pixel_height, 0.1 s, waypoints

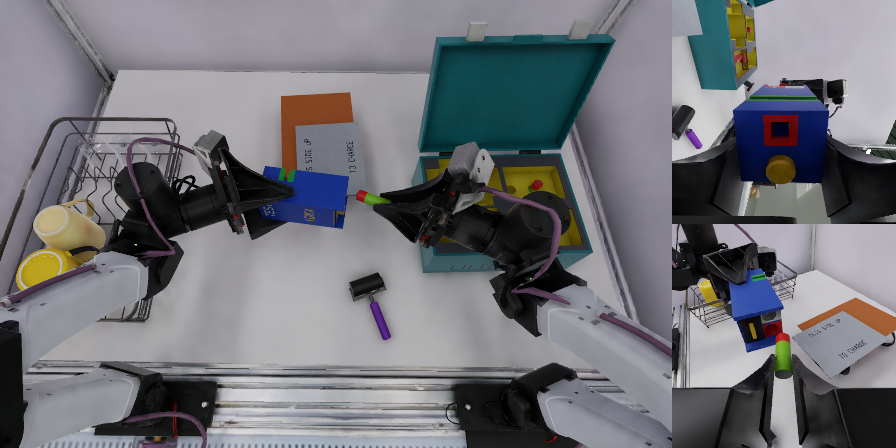R 71 498 271, -89 -6 45, 44 8 89, 16. L -73 504 275, 92 4 38, 3 -100 3, 60. Camera 728, 0 90 43, 100 0 0

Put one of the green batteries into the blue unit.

R383192243508502503485 L286201224500500500480
